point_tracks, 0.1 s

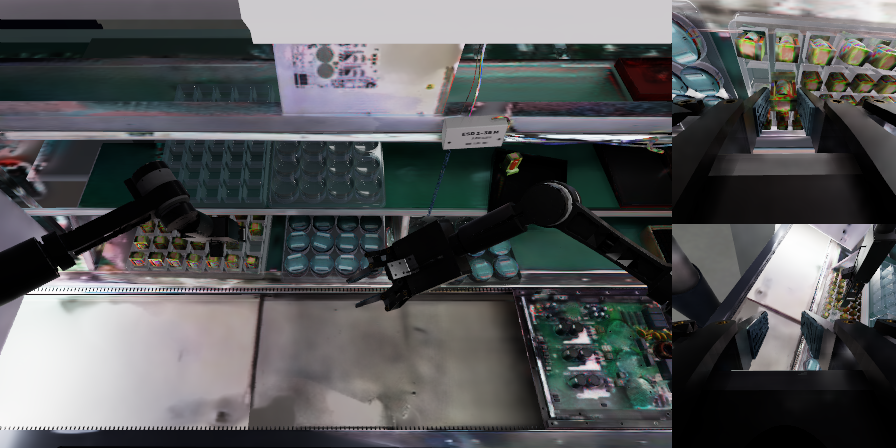R 44 122 784, -69 43 59, -33 -90 27, 38. L -258 32 1037, -1 12 99, -100 2 -2, 31. Camera 1016, 0 -53 -85
0: (412.0, 266.4, 0.714)
1: (365.7, 305.9, 0.776)
2: (354.6, 275.7, 0.792)
10: (216.0, 231.9, 0.918)
11: (218.6, 237.3, 1.037)
12: (239.6, 237.0, 1.037)

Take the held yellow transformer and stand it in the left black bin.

0: (411.9, 266.9, 0.712)
1: (365.6, 306.7, 0.775)
2: (354.2, 275.5, 0.791)
10: (216.0, 232.0, 0.918)
11: (219.0, 237.3, 1.037)
12: (239.2, 237.0, 1.038)
